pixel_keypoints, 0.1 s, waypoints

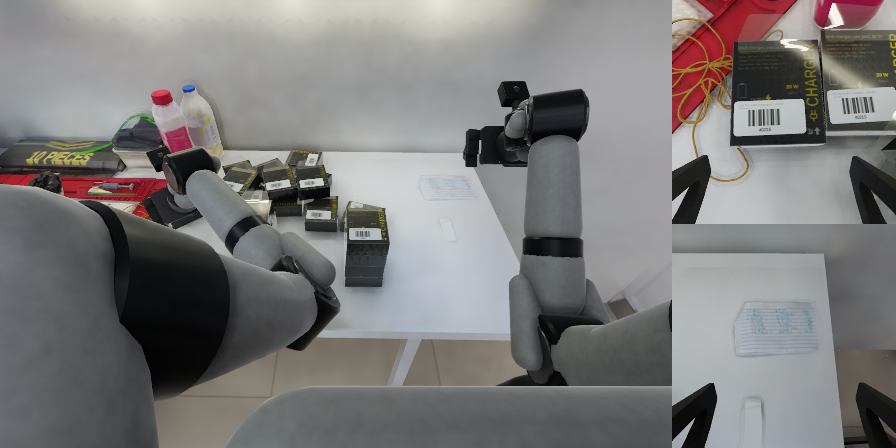R 306 -139 664, 2 -3 100, 100 1 -2, 90. L -332 -34 728, -39 17 91, 79 -44 42, 89. Base. Camera 562, 0 -70 -72

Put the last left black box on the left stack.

R685377500624396500681397499 L350458509376462509324495506 B500500501
